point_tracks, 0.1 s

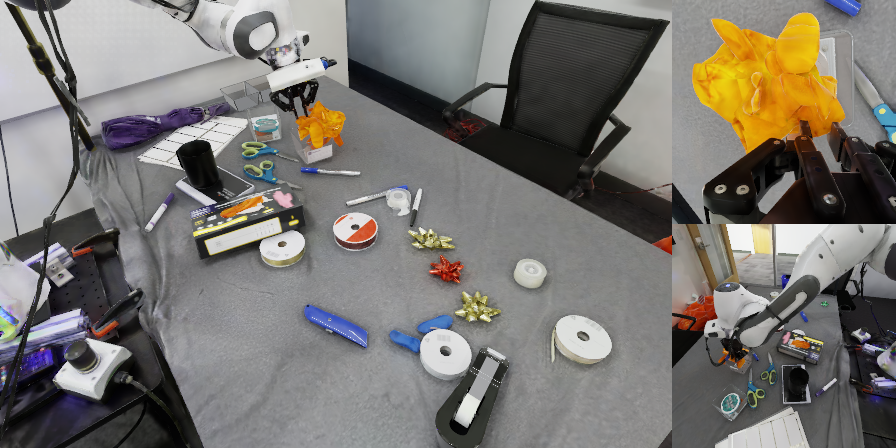R -96 -303 1084, 18 62 76, -94 33 -4, 22. Camera 624, -6 -74 -68
0: (289.5, 75.7, 0.993)
1: (308.5, 112.5, 1.085)
2: (294.0, 117.3, 1.084)

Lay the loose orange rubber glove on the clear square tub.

0: (286.7, 74.6, 0.985)
1: (302.7, 112.9, 1.077)
2: (295.9, 115.3, 1.076)
